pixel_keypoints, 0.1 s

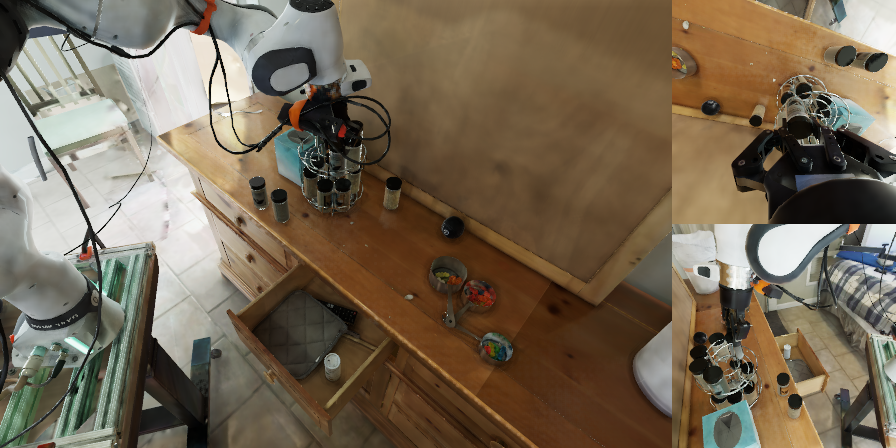R 3 -184 866, 12 49 86, -88 -36 33, 44. Camera 736, 0 -68 -74

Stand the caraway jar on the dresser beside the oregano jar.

R494318480505379490497375475
